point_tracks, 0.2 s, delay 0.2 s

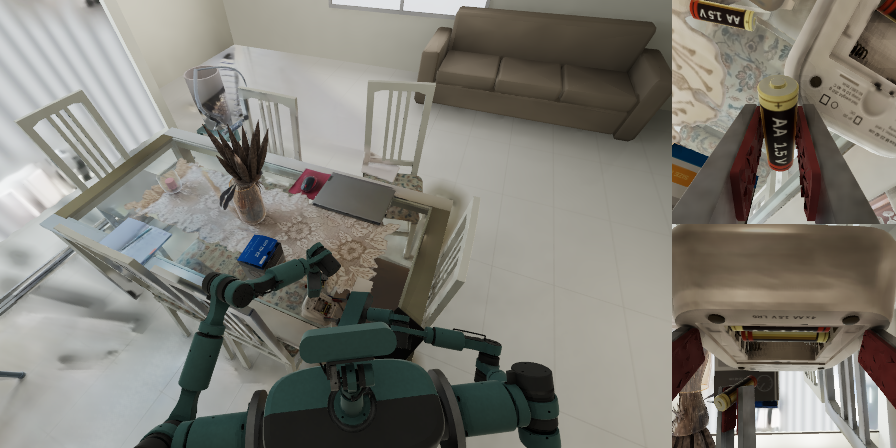R -16 321 1143, -82 5 57, -37 72 -59, 71. L -92 231 1156, -11 55 83, 9 84 -54, 14. Camera 1130, -3 -65 -76
0: (359.2, 312.9, 1.075)
1: (336.2, 298.8, 1.170)
2: (327.1, 320.2, 1.117)
10: (313.5, 271.6, 1.057)
11: (312.1, 288.9, 1.147)
12: (311.7, 280.6, 1.166)

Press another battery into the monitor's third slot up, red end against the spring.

10: (316.6, 274.4, 1.052)
11: (315.9, 291.7, 1.141)
12: (313.9, 287.1, 1.152)
